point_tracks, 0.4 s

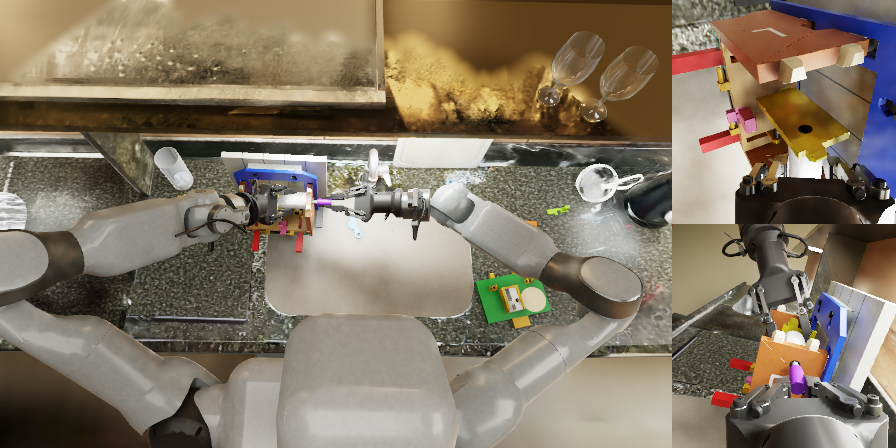R -29 -52 1115, -96 -2 26, 4 -100 7, 17. L -104 -57 1116, 50 -13 85, 5 -98 -18, 38. Camera 1217, 1 -33 -94
0: (372.7, 202.9, 1.083)
1: (323.9, 210.1, 1.114)
2: (324.5, 195.1, 1.116)
10: (261.7, 205.5, 1.014)
11: (293.7, 188.8, 1.111)
12: (292.9, 212.4, 1.121)

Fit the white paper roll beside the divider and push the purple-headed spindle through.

0: (370.5, 202.6, 1.083)
1: (321.9, 206.9, 1.113)
2: (322.2, 198.0, 1.115)
10: (261.6, 205.4, 1.014)
11: (293.5, 191.8, 1.112)
12: (292.9, 209.2, 1.120)
